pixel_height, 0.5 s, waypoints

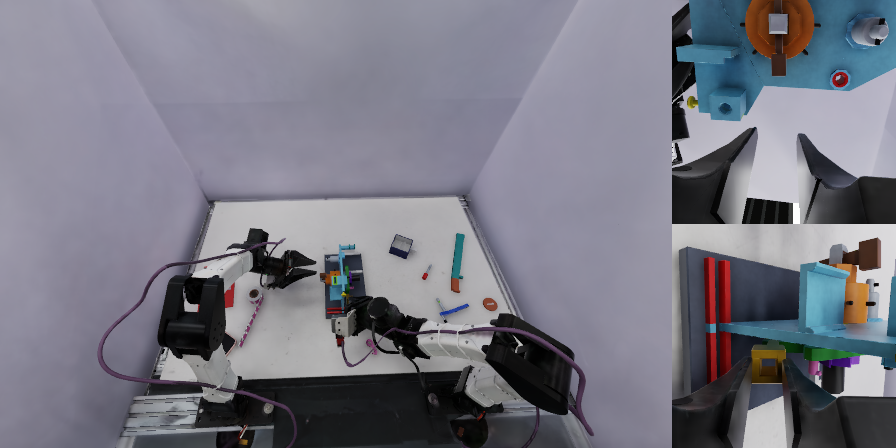R 44 804 314, -70 51 50, -3 -72 69, 23. L -78 731 396, 87 49 4, -5 1 100, 32. Camera 878, 0 79 62, 100 0 0

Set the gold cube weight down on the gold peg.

R349303074499500499487 L311269147500501499501
